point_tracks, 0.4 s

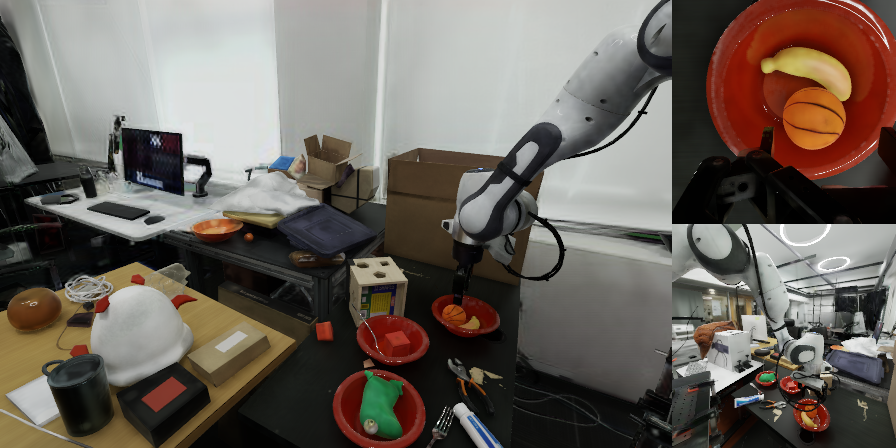R 339 196 907, 1 93 36, -52 31 -80, 77. Camera 606, 1 -93 -36
0: (466.5, 256.3, 0.864)
1: (464.5, 287.6, 0.946)
2: (456.7, 305.0, 0.868)

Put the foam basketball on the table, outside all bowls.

0: (465.4, 255.8, 0.868)
1: (462.5, 287.1, 0.950)
2: (454.8, 304.2, 0.872)
